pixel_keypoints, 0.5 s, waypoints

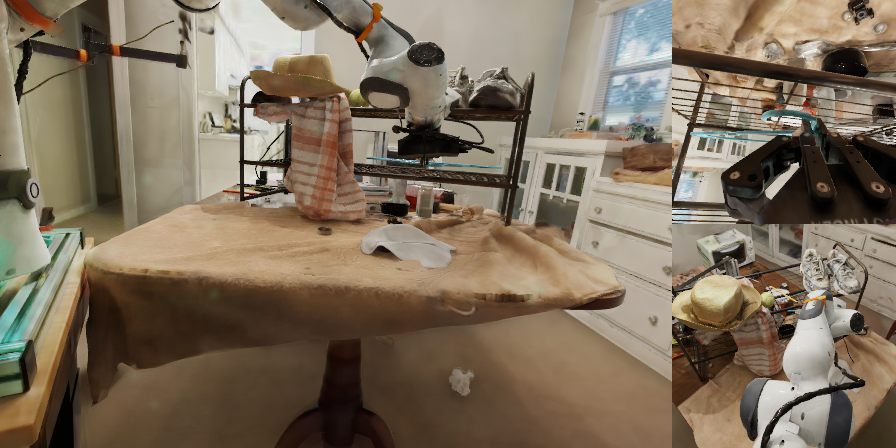R 240 -168 999, 21 46 86, -97 -3 25, 6. Camera 238, 6 -97 -23

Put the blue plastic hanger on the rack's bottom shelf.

R583366516589411511582412510
